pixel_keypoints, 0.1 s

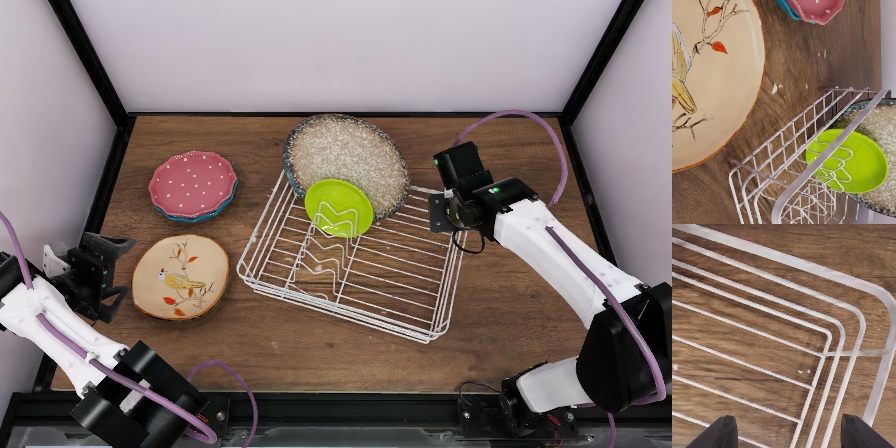R 212 -22 916, 2 0 100, 100 -7 -2, 36. L -353 72 819, 35 -25 90, 25 -90 -35, 87. Camera 935, -1 -54 -84

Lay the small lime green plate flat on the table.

R614474501582475500613464501 L230605500294520499287606501
